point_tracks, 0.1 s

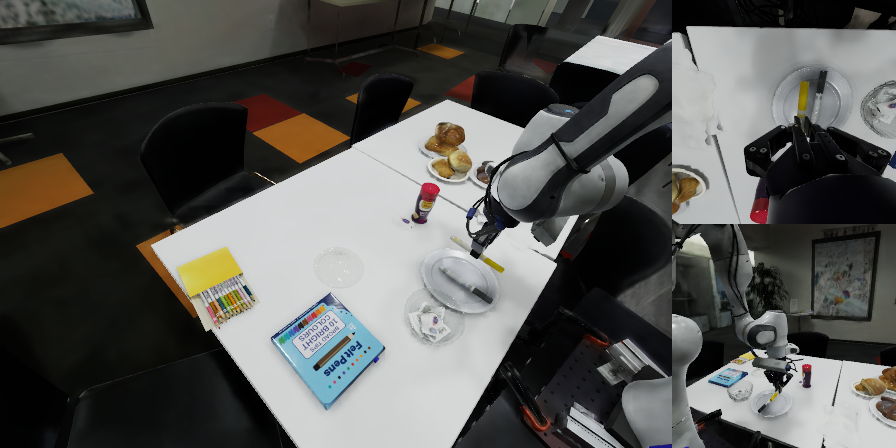R 337 65 716, -9 71 70, -72 45 -54, 14. Camera 607, 8 -70 -71
0: (501.5, 214.7, 0.631)
1: (480.8, 248.0, 0.725)
2: (474.2, 255.0, 0.707)

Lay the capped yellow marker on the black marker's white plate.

0: (491.0, 233.6, 0.649)
1: (471.3, 264.9, 0.739)
2: (467.2, 269.2, 0.729)
